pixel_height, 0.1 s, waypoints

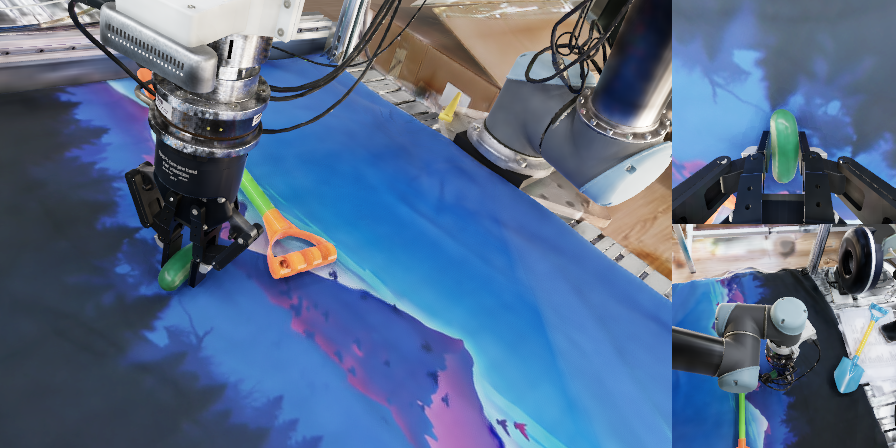R -38 416 406, 0 100 1, -90 0 44, 29. Camera 430, 18 62 77, 96 -27 0

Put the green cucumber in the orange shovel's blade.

R185264014500499500476
